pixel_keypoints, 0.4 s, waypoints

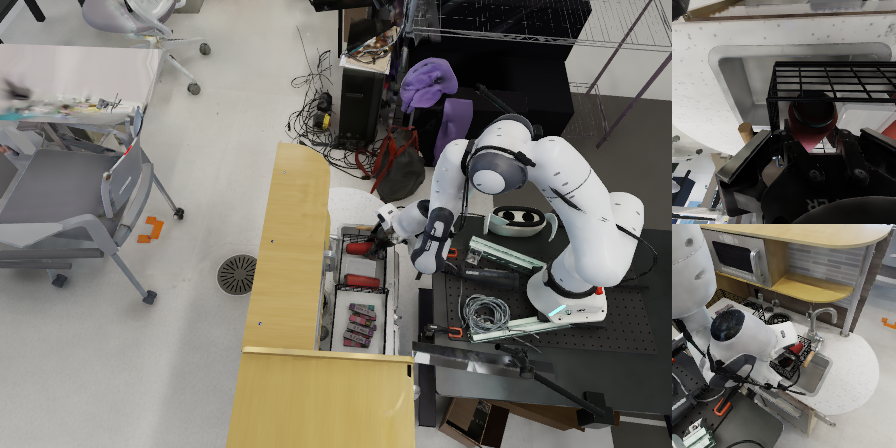R 110 86 1571, -45 38 81, -10 88 -47, 48. Camera 1469, 0 -51 -86

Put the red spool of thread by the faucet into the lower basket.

R551516495533519498532552493
